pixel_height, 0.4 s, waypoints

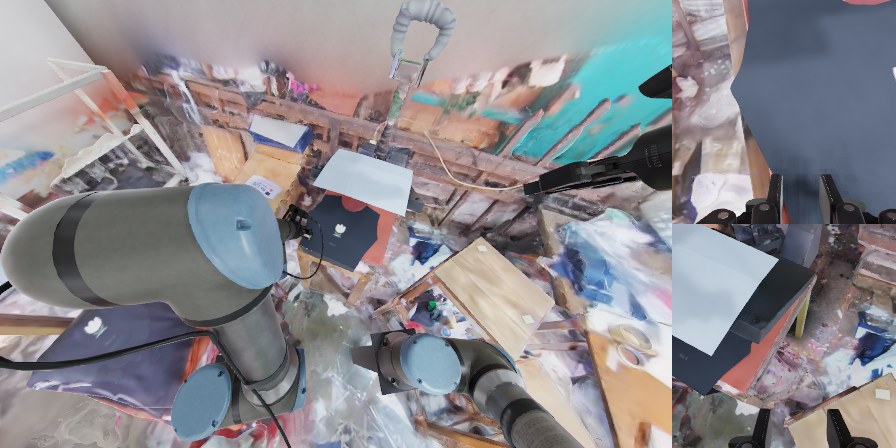R 390 221 245, -4 88 48, 99 -2 11, 39. L -85 724 452, 33 79 52, 84 0 -54, 28. Camera 747, 6 83 56, 100 -7 0

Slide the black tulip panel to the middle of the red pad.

R542188526500500500501 L302232024500500500499
